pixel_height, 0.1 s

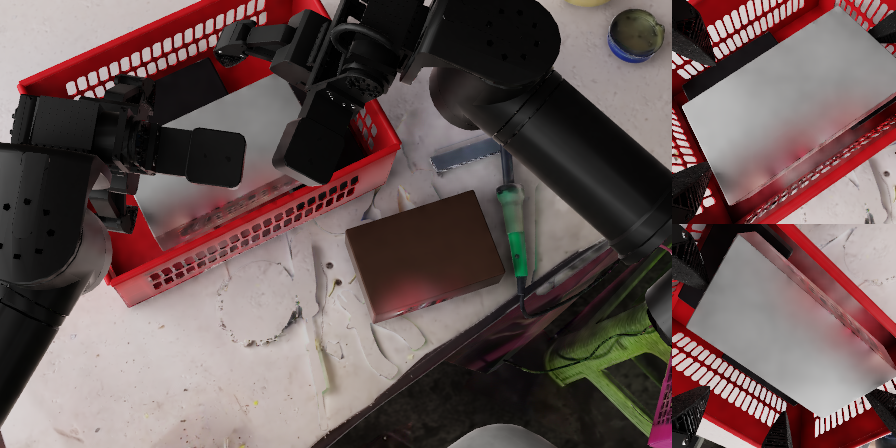R -76 938 447, -46 86 22, -81 -51 28, 92. L -201 950 368, 2 96 27, -15 27 -95, 92. Camera 1063, 0 95 30, 100 0 0

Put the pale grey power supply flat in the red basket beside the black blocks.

R250104107499496503500 L159164094502501499500
